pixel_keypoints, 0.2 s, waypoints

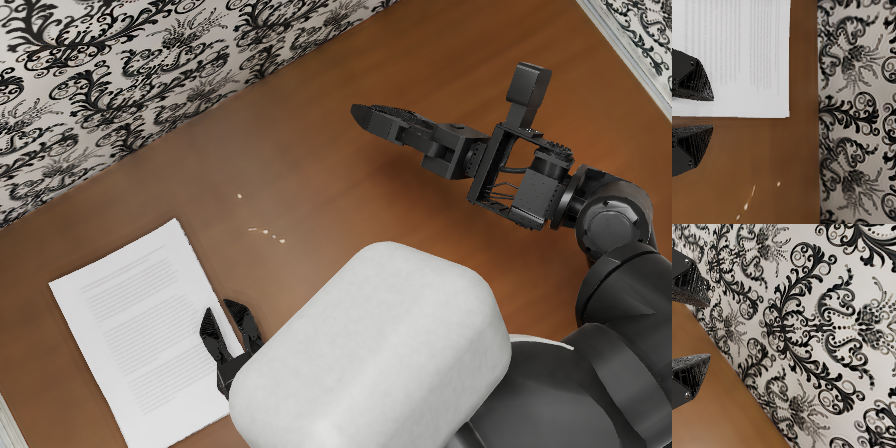R 41 -149 981, -76 -43 48, 57 -11 81, 43. L -173 128 1112, -43 -65 63, 87 -47 12, 20. Camera 1130, 0 -23 -97

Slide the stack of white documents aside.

R607383500519330502542331498 L426709500409606500383628499
